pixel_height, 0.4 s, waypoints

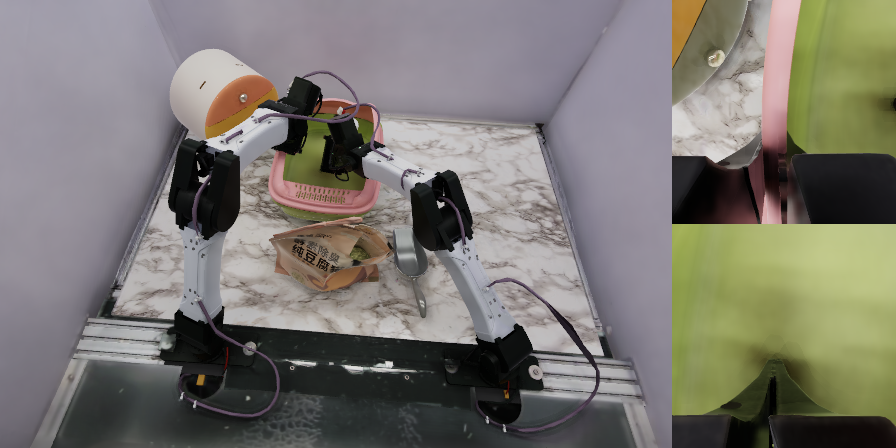R -24 805 712, -37 65 66, 91 40 12, 0. L -132 710 695, -23 72 65, 94 33 -3, 10. Camera 827, 1 84 54, 100 -1 0

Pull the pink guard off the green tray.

R325169014498499498500 L284143134502502499490
